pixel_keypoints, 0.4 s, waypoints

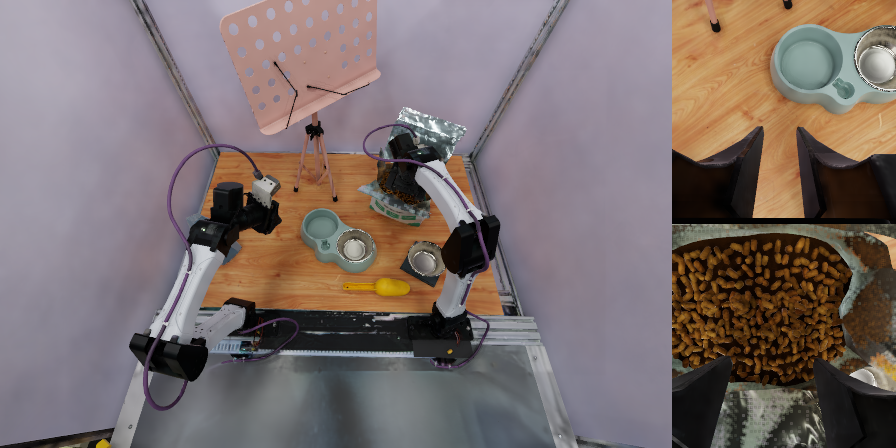R 234 -109 942, 27 3 96, 88 39 -26, 72. L -182 -22 832, 48 -28 83, 81 50 -30, 30. Camera 941, -1 -51 -86

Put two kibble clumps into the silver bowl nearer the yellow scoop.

R569441522556441520583458519 L409507502447497499432483503
